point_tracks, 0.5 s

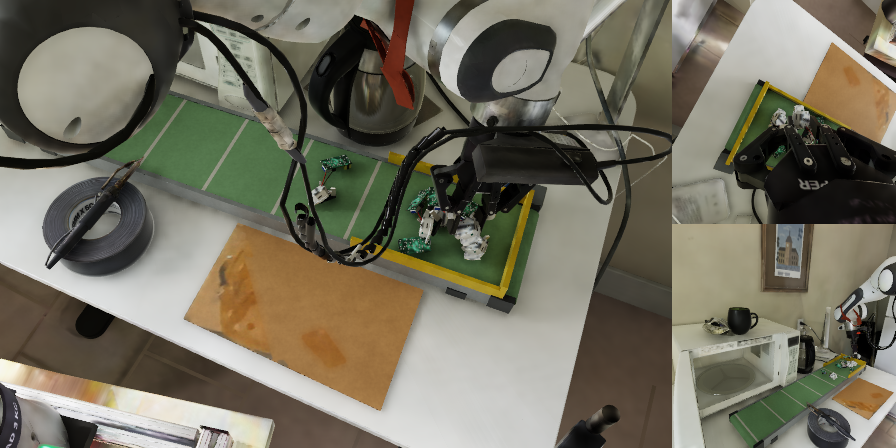R 175 0 815, -14 74 66, -98 -2 -18, 32. Camera 818, 0 -53 -85
0: (492.7, 151.8, 0.735)
1: (483.4, 224.7, 0.819)
2: (447.0, 223.8, 0.810)

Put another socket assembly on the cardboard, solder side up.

0: (423.6, 175.6, 0.724)
1: (409.4, 242.6, 0.811)
2: (394.6, 240.3, 0.810)
